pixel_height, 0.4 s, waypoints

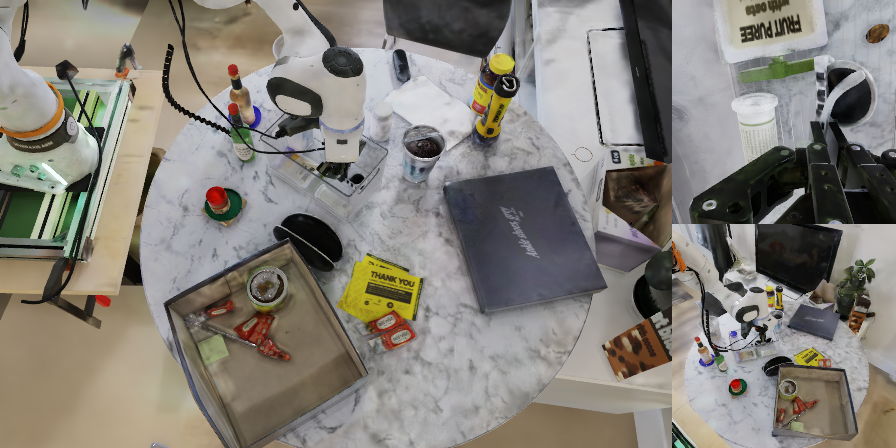R 9 921 591, 0 100 -1, 72 1 70, 9. Camera 974, 0 89 45, 100 0 0

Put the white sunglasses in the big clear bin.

R341177041501500499491
